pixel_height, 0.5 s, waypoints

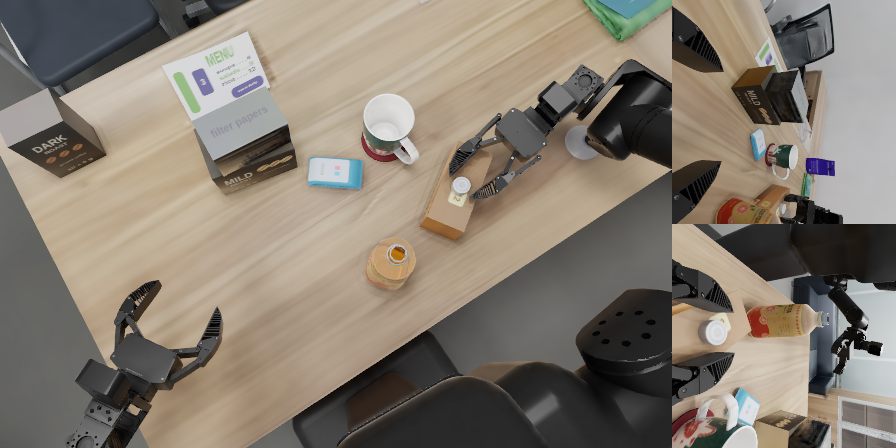R 217 777 248, -74 34 -59, -62 0 78, 47. L -212 715 64, 38 30 88, 92 0 -40, 94. Camera 874, 0 97 22, 100 0 0

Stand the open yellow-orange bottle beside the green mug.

R467181134500500500502 L193289160500500500501
